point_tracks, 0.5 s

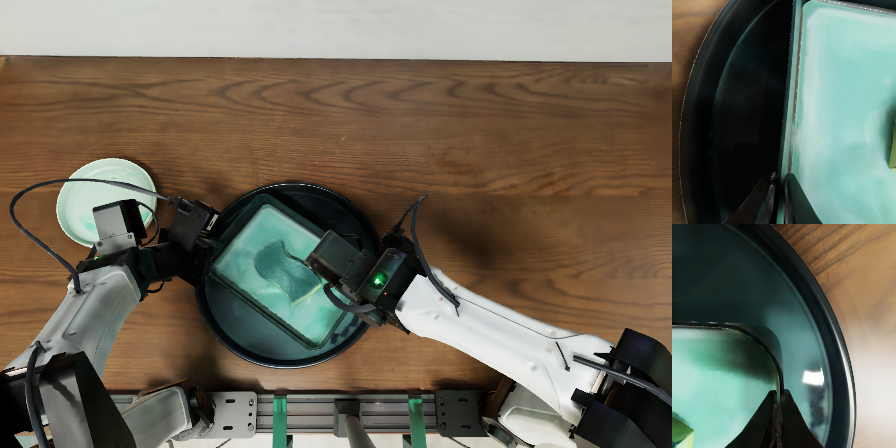R 52 104 708, -1 9 100, 81 59 -5, 3. L -218 41 749, 45 -15 88, 84 41 -36, 5. Camera 788, 2 -34 -94
0: (373.2, 289.3, 0.588)
1: (361.0, 280.6, 0.708)
2: (371.8, 288.5, 0.707)
10: (162.4, 261.7, 0.643)
11: (221.6, 249.7, 0.744)
12: (211.6, 243.7, 0.753)

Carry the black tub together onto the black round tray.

0: (367.7, 296.7, 0.631)
1: (358.8, 285.5, 0.751)
2: (367.7, 291.9, 0.750)
10: (168.8, 266.4, 0.674)
11: (225.7, 249.3, 0.772)
12: (218.1, 244.2, 0.779)
